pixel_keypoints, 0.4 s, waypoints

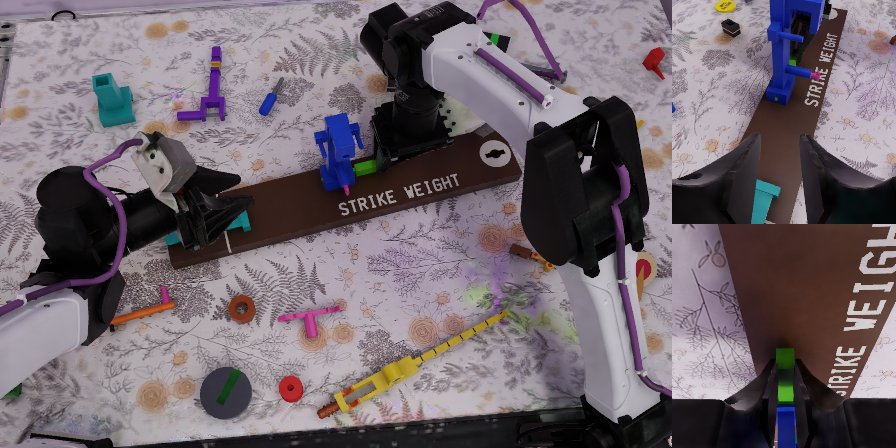R 71 -90 891, 3 42 91, 26 87 -41, 12. L -121 -42 757, 83 -45 33, 55 75 -36, 28. Camera 813, -1 -42 -91

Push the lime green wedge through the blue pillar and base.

R552334500545399497549416502 L311516500412472499391426501
